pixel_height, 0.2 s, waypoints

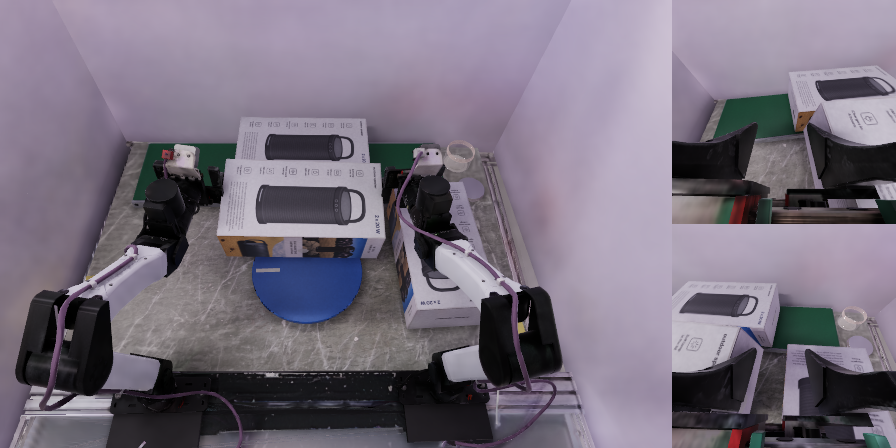R 189 738 621, -15 17 97, 99 4 14, 80. L -273 726 610, 8 7 99, 100 1 -8, 81. Camera 956, 4 83 55, 100 -5 0

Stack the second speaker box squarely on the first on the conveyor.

R387154281503493503505 L218151288503508497504
